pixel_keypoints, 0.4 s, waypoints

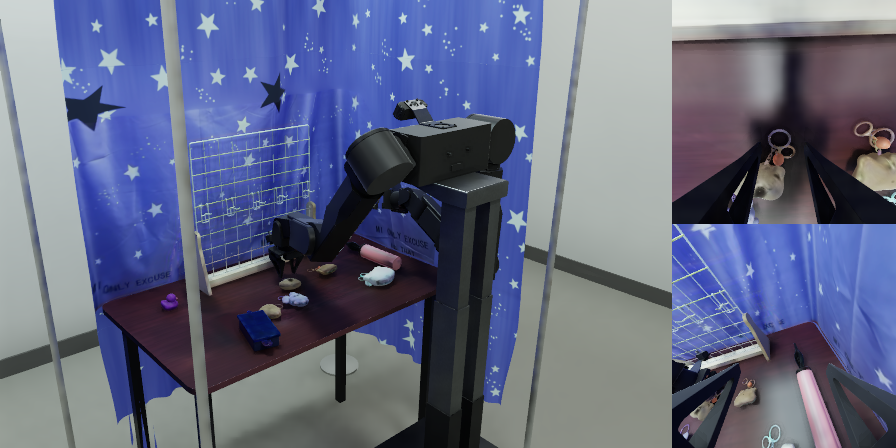R 143 -70 2097, -60 8 80, 80 10 59, 99. L -162 158 2047, -1 92 39, 78 -24 58, 49. Camera 881, 0 -94 -34

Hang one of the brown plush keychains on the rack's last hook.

R566464500 L450531502458577501443584504
